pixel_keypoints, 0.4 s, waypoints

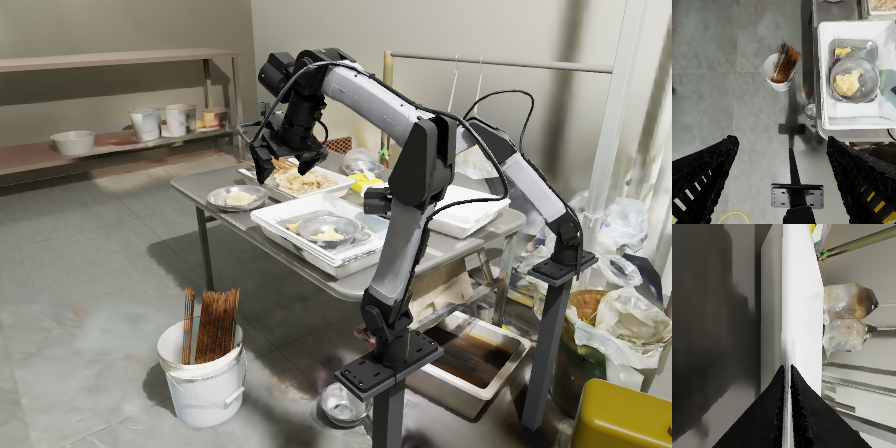R 220 -46 1480, 26 3 96, 30 -95 -6, 8. L -108 -100 973, -32 64 69, 79 -22 57, 94. Camera 614, 0 -92 -40

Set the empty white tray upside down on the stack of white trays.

R568466497573473497575464497
